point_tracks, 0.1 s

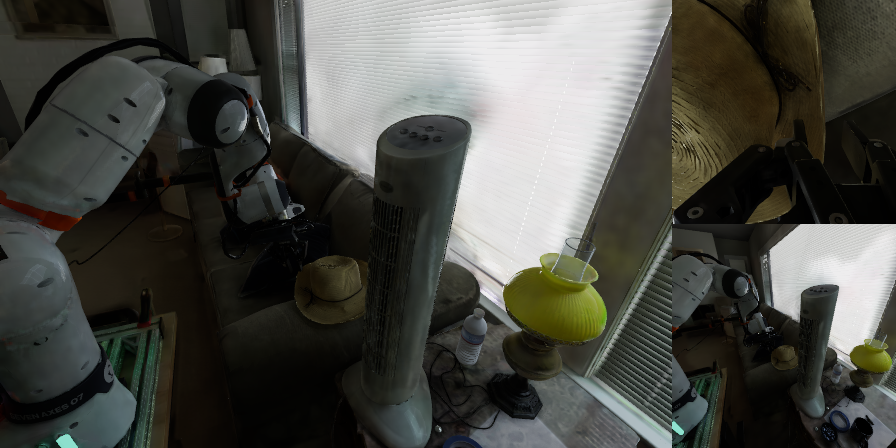R -133 144 1087, 27 90 35, -95 18 26, 33. Camera 856, 2 -88 -47
0: (283.2, 235.6, 1.045)
1: (302.7, 266.9, 1.080)
2: (287.8, 269.3, 1.094)

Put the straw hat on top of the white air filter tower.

0: (287.1, 245.5, 1.064)
1: (306.1, 275.6, 1.102)
2: (291.1, 277.7, 1.116)
